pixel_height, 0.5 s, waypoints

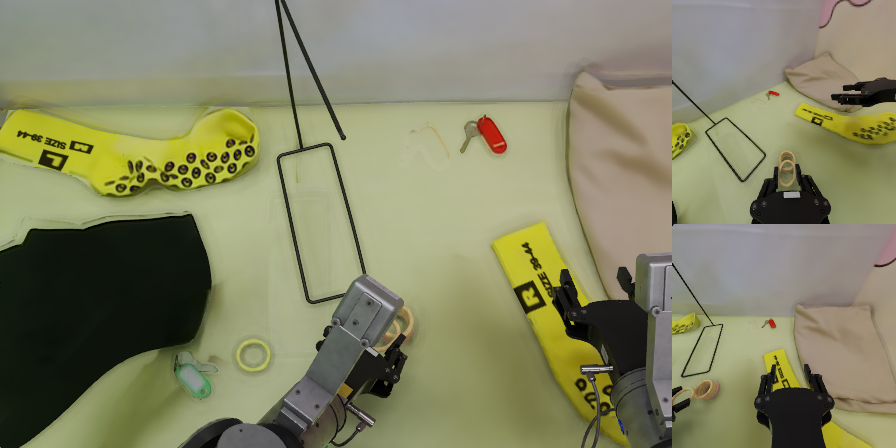R 257 740 247, -2 52 85, 100 0 3, 52. L 37 790 204, 44 65 62, 81 1 -59, 31. Camera 851, -1 92 39, 100 1 0

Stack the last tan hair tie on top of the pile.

R596283111500500500501 L395320057499500499499
